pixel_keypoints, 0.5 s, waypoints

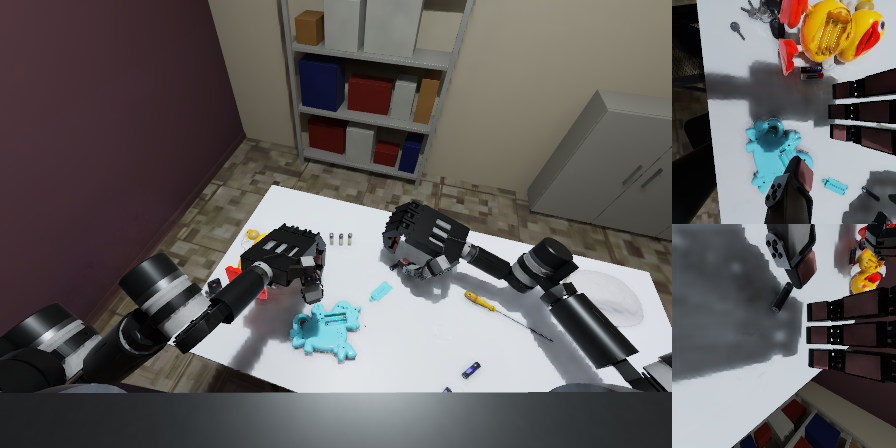R 169 82 821, -89 46 4, -33 -70 64, 39, tips -24 92 161, -34 129 158, -38 153 136, -36 171 109. L -63 151 694, 87 31 37, 34 15 -93, 76, tips -26 -97 158, -9 -176 184, -16 -198 159, -12 -215 128. Base. Camera 738, 0 -64 -77

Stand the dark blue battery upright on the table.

R598515500563554503556534497t500500500i500500500m500500500r500500500 L423578502477607504467586503t500500499i500500500m501499500r500500500
